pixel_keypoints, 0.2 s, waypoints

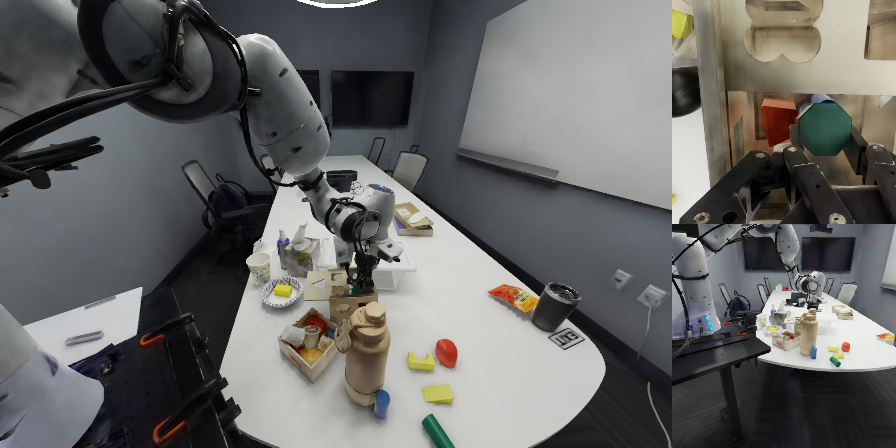R 80 215 682, -9 89 45, -5 -45 89, 38. Camera 597, -1 -89 -45

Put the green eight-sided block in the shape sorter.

R531555500525604522524595480
